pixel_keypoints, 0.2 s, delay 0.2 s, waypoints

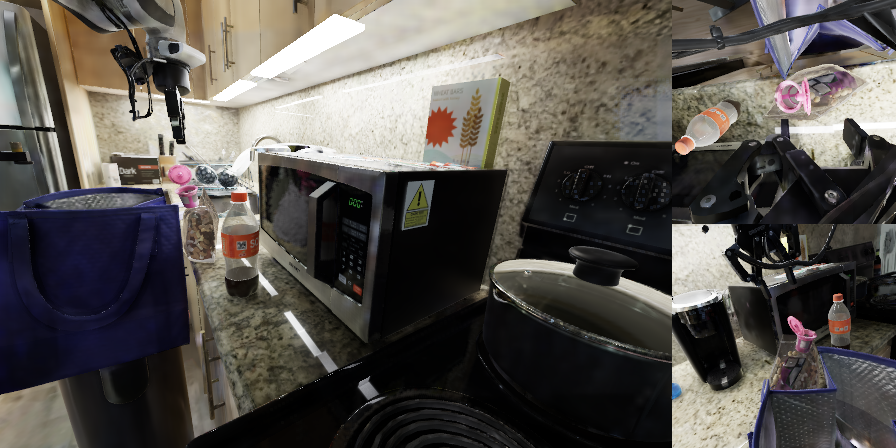R -391 -214 678, 8 99 10, -39 -6 92, 54. Camera 316, 5 -96 -28

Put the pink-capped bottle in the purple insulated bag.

R339311510343379512344388498
